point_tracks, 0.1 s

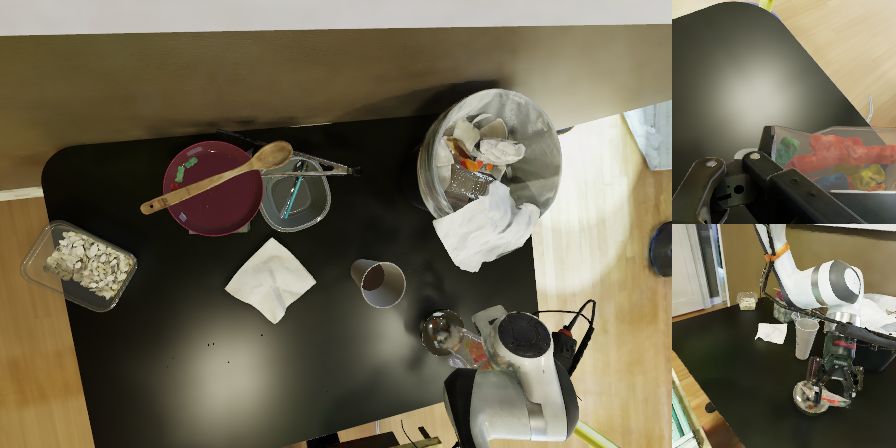R 388 334 767, 32 49 81, -45 83 -33, 80. Camera 821, 21 5 -98
0: (506.9, 358.2, 0.670)
1: (507.3, 346.2, 0.784)
2: (495.2, 387.8, 0.751)

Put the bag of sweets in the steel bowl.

0: (487.0, 350.6, 0.695)
1: (491.2, 341.2, 0.806)
2: (480.8, 377.6, 0.777)
